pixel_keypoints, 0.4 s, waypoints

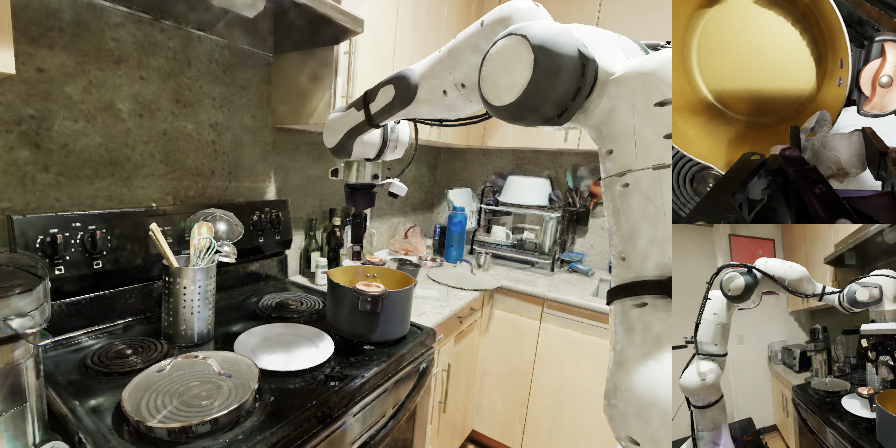R 51 70 924, -4 98 18, -12 17 -98, 48. Camera 441, 6 -98 -17

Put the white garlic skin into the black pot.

R532473574528541549528545594
